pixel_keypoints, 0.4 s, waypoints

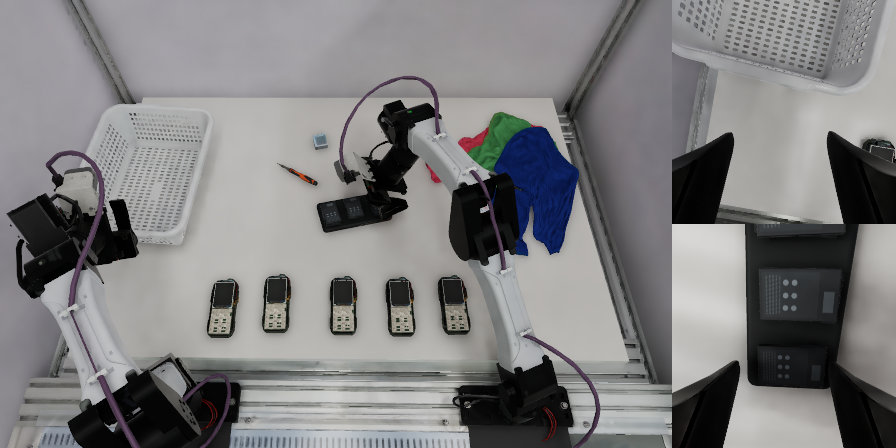R 95 -48 1104, -48 59 65, -26 -80 54, 70. L -408 30 887, -11 -30 95, 99 -15 7, 74. Camera 964, -1 -50 -86

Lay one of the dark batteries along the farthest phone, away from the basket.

R572415497548492498535441499 L253562500305518501248530499
